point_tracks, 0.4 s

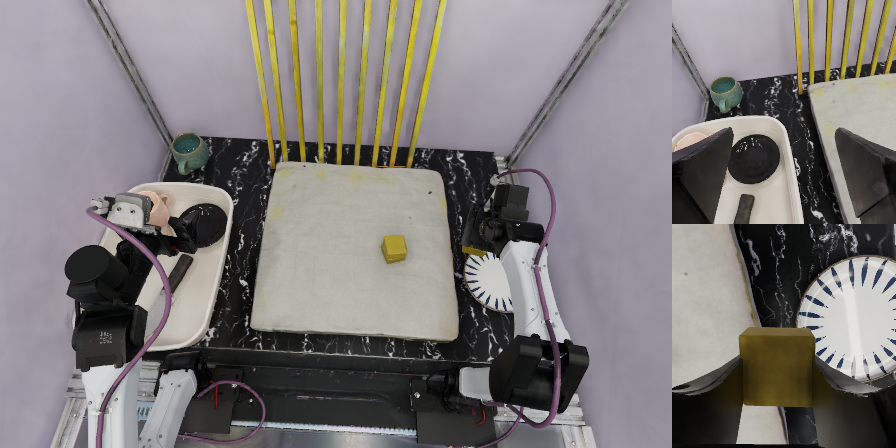R 348 41 916, 12 -6 99, 96 24 -10, 48. L -309 -26 690, 17 -85 51, 98 19 -1, 87. Camera 985, 2 -49 -87
0: (490.4, 246.3, 0.797)
1: (462.5, 237.3, 0.919)
2: (489.9, 244.1, 0.912)
10: (142.9, 268.1, 0.629)
11: (198.7, 215.2, 0.689)
12: (142.7, 204.6, 0.691)

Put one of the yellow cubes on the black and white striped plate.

0: (532.1, 255.3, 0.830)
1: (502.7, 244.4, 0.953)
2: (528.5, 251.7, 0.944)
10: (142.9, 268.1, 0.629)
11: (198.7, 215.2, 0.689)
12: (142.7, 204.5, 0.690)
